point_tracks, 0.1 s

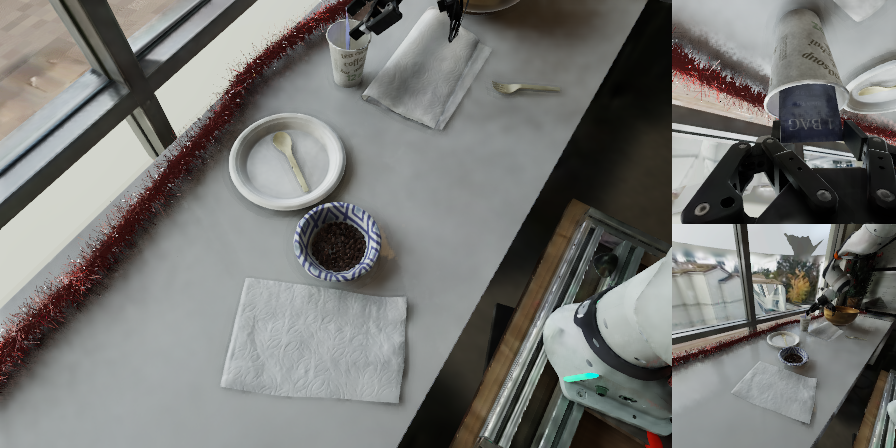R 32 -382 848, -71 38 60, 8 88 -46, 64. Camera 735, 0 -44 -90
0: (403.3, -22.4, 0.776)
1: (350.7, 7.6, 0.867)
2: (355.1, 37.8, 0.828)

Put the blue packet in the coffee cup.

0: (402.5, -16.8, 0.786)
1: (351.3, 11.4, 0.879)
2: (354.9, 41.8, 0.842)
